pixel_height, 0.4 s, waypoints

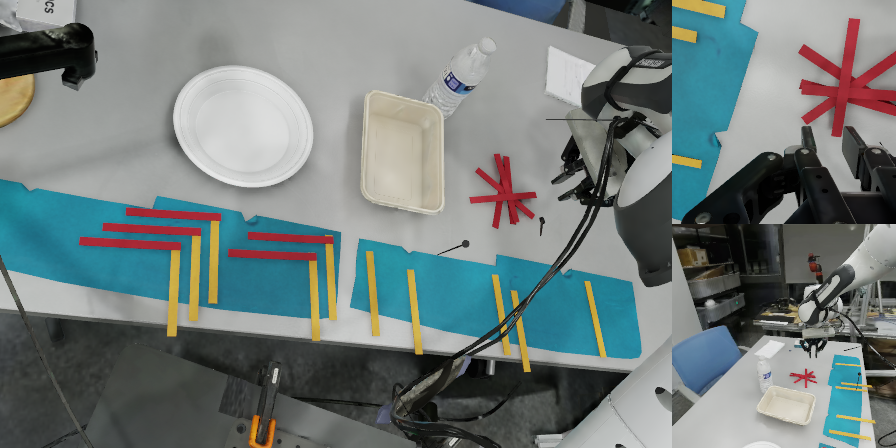R 645 733 440, -1 100 1, -29 -1 96, 27. Camera 865, 29 88 38, 95 -31 0

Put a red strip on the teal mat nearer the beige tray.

R554178125499512499499
